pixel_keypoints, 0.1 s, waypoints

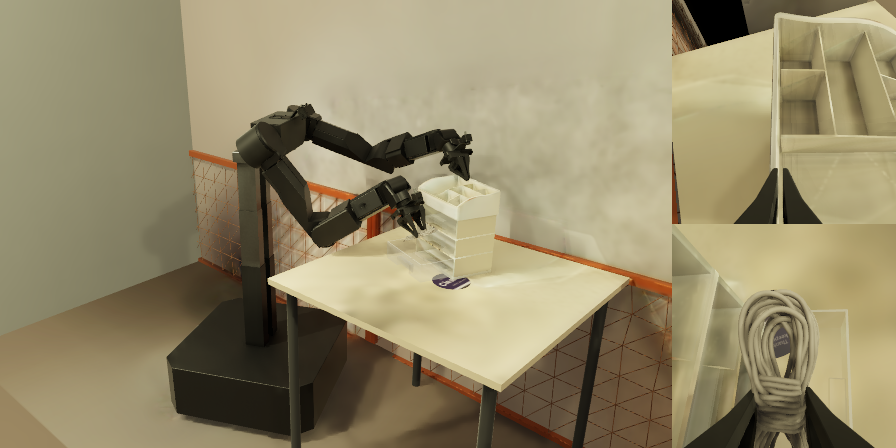R 265 26 1865, 44 86 -24, -86 34 -37, 30. L 431 -155 1954, 32 83 -46, -92 15 -38, 3. Base. Camera 798, 0 -94 -34

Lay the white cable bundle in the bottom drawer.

R566464501589509500578516502 L614392501627435503631434501 B500500500
